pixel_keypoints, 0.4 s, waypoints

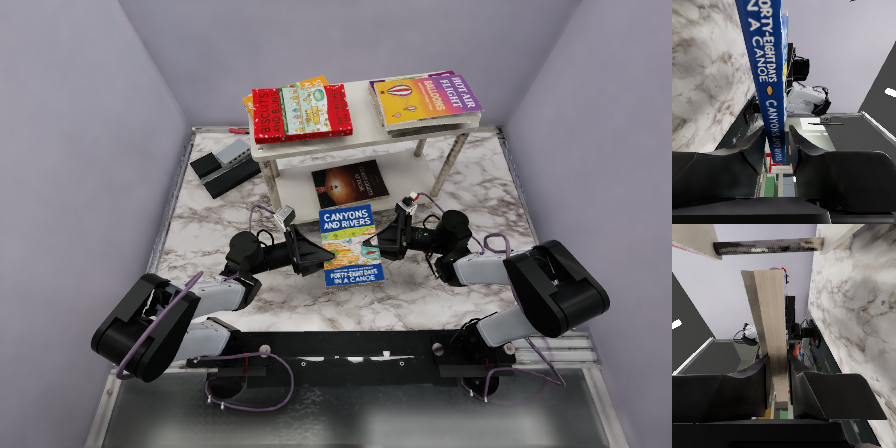R 82 47 749, -98 -16 10, 0 50 86, 23. L -17 74 730, 96 -25 14, 0 -49 -87, 34. Camera 851, 0 -49 -87

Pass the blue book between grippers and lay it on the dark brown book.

R586542500535526513534532487 L439570500490540489490560512
